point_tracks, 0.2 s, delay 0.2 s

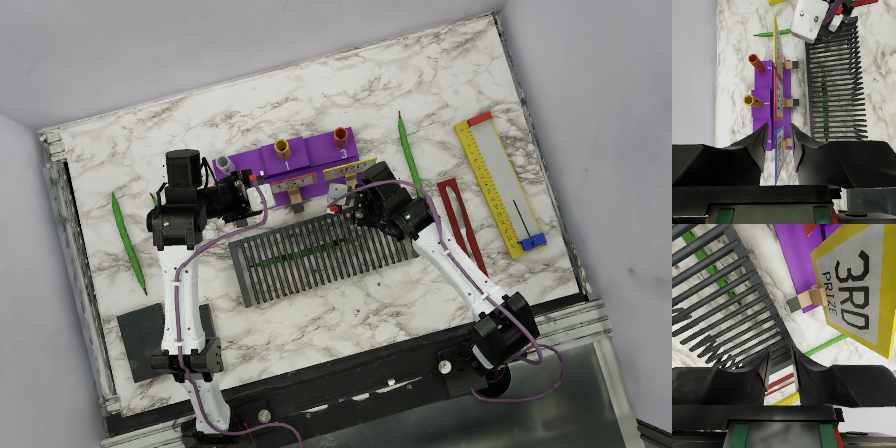R 91 -38 1248, -36 -11 92, 15 -99 -6, 33. L -155 -62 1126, 74 -23 64, 26 97 4, 33. Camera 1342, 0 -11 -99
0: (402.9, 211.9, 1.138)
1: (375.2, 218.9, 1.250)
2: (379.0, 194.9, 1.247)
10: (204.7, 205.4, 1.050)
11: (261.6, 205.8, 1.127)
12: (254.6, 180.1, 1.125)

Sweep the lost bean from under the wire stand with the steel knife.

0: (451.7, 240.6, 1.111)
1: (417.4, 231.3, 1.221)
2: (434.3, 212.0, 1.218)
10: (200.4, 246.7, 1.024)
11: (256.6, 235.2, 1.107)
12: (240.7, 207.8, 1.105)
